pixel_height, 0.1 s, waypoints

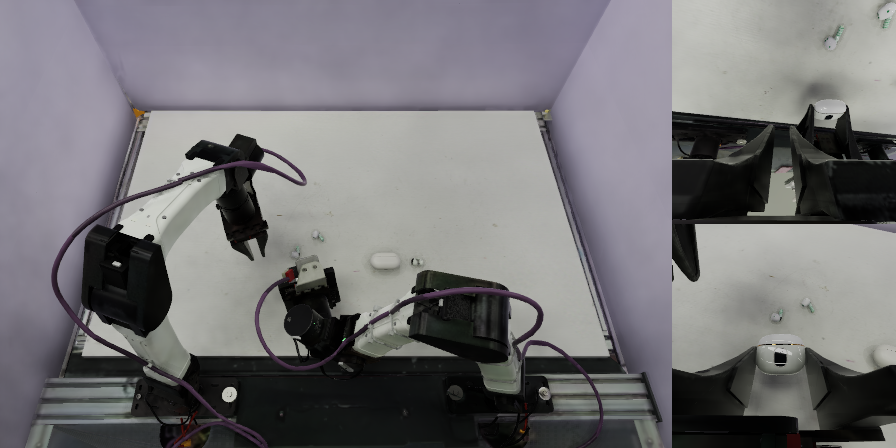R -70 880 398, -25 22 94, 96 -6 27, 54. L -170 818 430, 8 100 -1, 95 -7 31, 17. Camera 949, -1 86 52, 100 1 0

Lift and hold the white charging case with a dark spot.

R290268084511505500459 L261245141500502494495
